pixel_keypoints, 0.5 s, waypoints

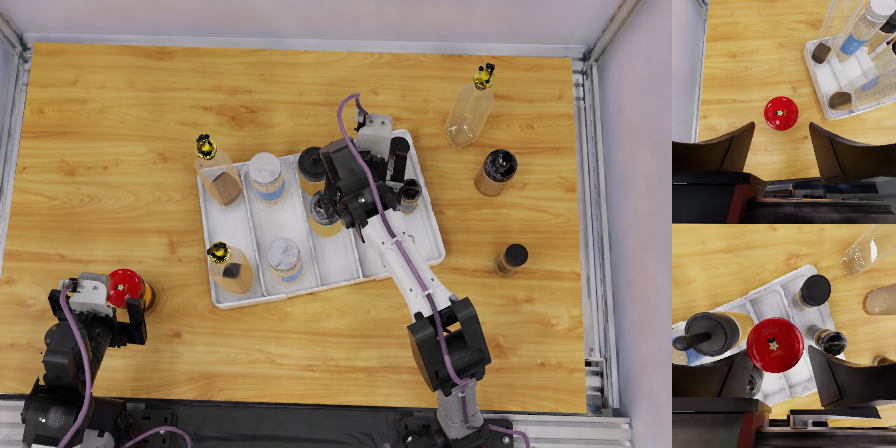R 54 -75 1413, 14 -38 92, 98 16 -8, 82. L -369 127 1304, 10 -70 70, 99 10 -4, 88. Camera 1465, 0 -25 -97

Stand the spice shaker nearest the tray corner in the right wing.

R539484439514440444576454444 L258702500313618500248608500
